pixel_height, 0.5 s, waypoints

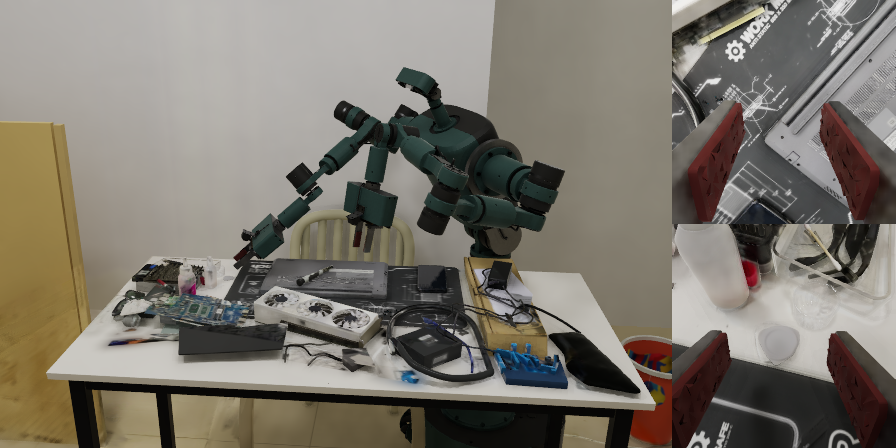R -268 741 1737, -75 65 -11, -14 0 99, 44. L 65 629 1576, -16 98 -12, -58 0 82, 33. Camera 794, 0 34 94, 100 0 0

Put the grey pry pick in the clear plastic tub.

R228274014499508505501 L362245165500500500501
